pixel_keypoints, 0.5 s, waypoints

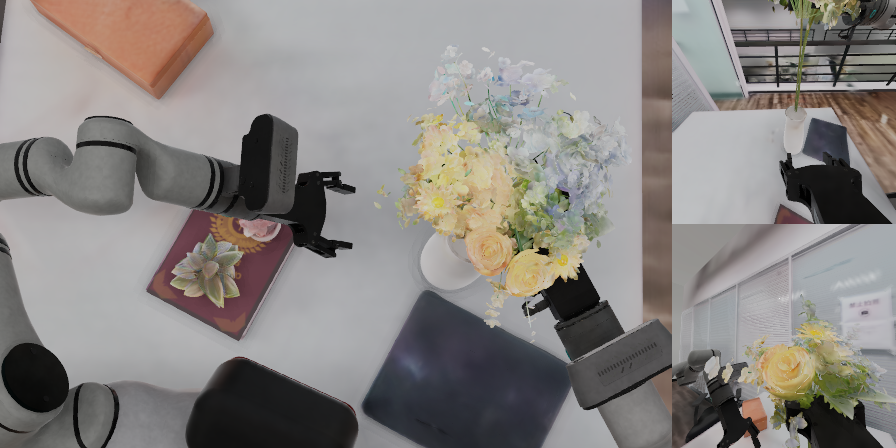R 173 -34 876, -45 -88 15, 89 -45 6, 53. L 5 -9 1074, 70 17 69, -6 98 -17, 64. Camera 1344, 0 -18 -98

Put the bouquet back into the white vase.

R694635688633508686657490683 L429461500502543500506435500
